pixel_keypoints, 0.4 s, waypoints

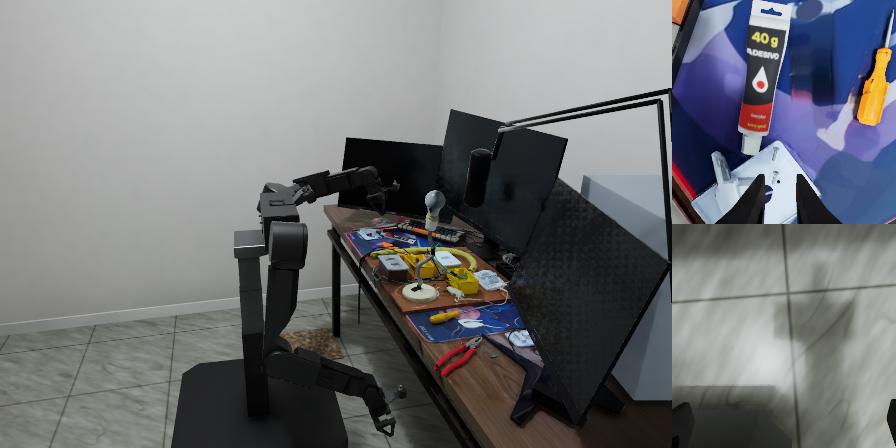R 169 669 1706, 37 84 39, 19 34 -92, 99. L 196 -50 2141, 34 91 23, -29 34 -90, 16. Base. Camera 815, 0 -94 -34

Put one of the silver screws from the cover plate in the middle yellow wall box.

L543471515541511524544509518
